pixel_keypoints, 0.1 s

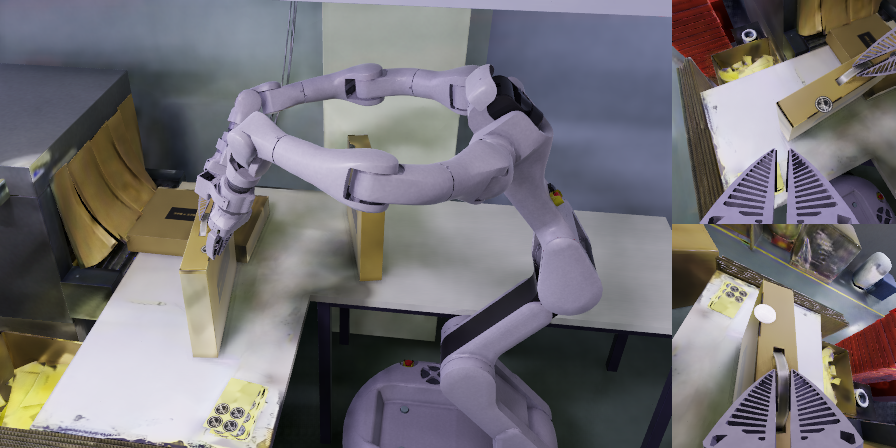R -357 -19 1911, -35 94 -1, -91 -34 -23, 16. L -289 67 1665, -33 64 69, 54 -47 70, 14. Camera 1398, 0 -83 -56

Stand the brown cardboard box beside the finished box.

R386427500374490499367486501 L390492500385534501373547498
